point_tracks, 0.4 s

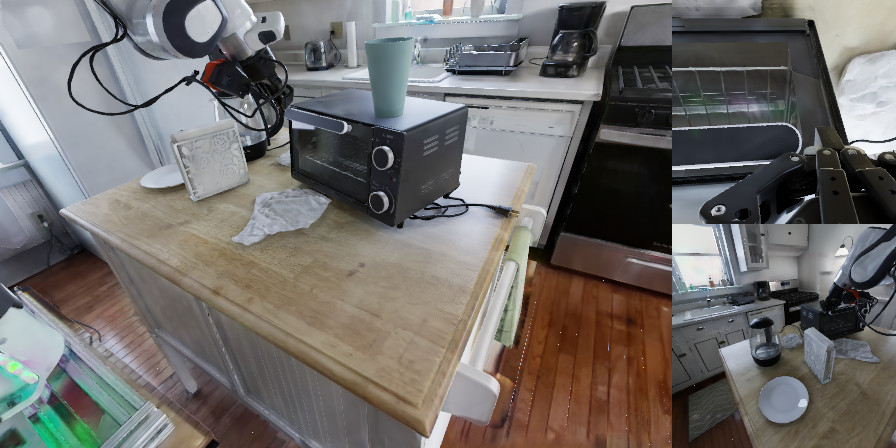R -114 -264 777, 36 49 79, -70 -42 58, 1. Camera 391, -8 -83 -55
0: (260.4, 69.5, 0.682)
1: (290.6, 114.1, 0.771)
2: (285.2, 112.2, 0.783)

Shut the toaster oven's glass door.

0: (250.9, 54.1, 0.660)
1: (283.3, 101.7, 0.749)
2: (277.8, 99.9, 0.762)
